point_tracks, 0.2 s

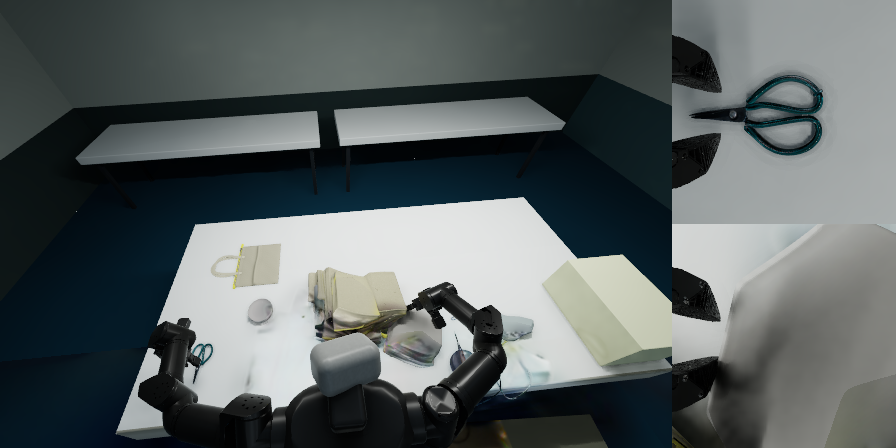R 399 433 1370, -11 42 90, -91 32 -26, 35. L -657 645 1184, 2 71 70, 100 -3 0, 42. Camera 1349, -3 -68 -73
0: (420.7, 302.7, 1.262)
1: (416.0, 304.0, 1.377)
2: (407.2, 308.2, 1.363)
10: (180.3, 356.0, 1.100)
11: (198.7, 365.1, 1.184)
12: (185.3, 365.5, 1.184)

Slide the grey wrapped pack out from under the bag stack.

0: (421.1, 303.5, 1.259)
1: (416.9, 305.4, 1.373)
2: (407.6, 309.6, 1.358)
10: (180.3, 355.9, 1.100)
11: (198.7, 365.1, 1.184)
12: (185.2, 365.4, 1.184)
